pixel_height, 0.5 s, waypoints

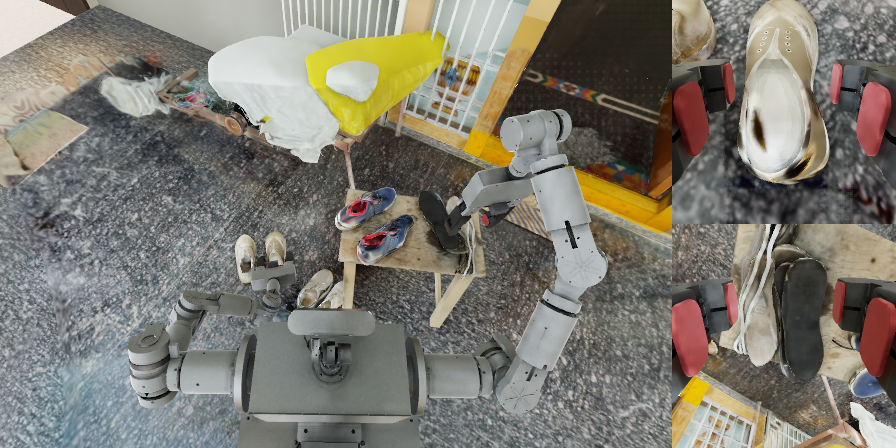R 427 931 580, -2 99 11, -98 0 -22, 106. L -256 1542 762, -11 69 71, 99 0 15, 106. Camera 1586, 2 85 53, 100 -2 0

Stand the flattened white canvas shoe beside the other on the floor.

R470225653501500500499 L274249138500500500500
